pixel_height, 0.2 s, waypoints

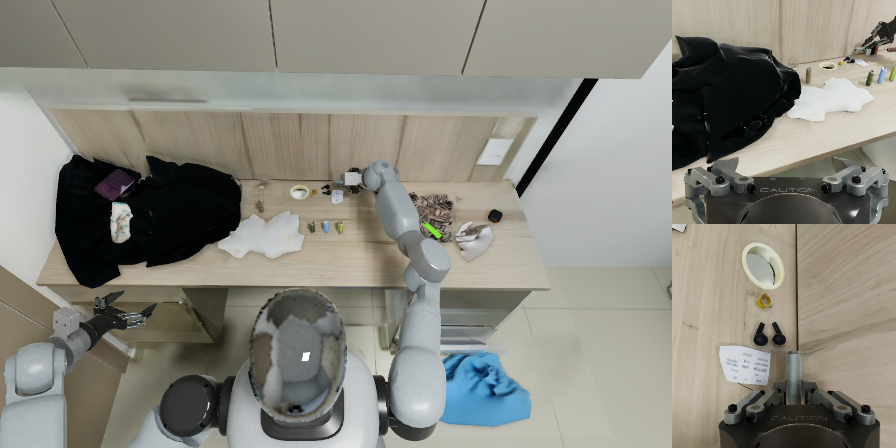R 58 1144 976, -34 74 57, 0 -61 79, 17. L -500 995 432, 27 58 77, 94 1 -34, 101. Camera 1195, 2 83 56, 100 -2 0

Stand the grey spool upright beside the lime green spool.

R344182053500500501494
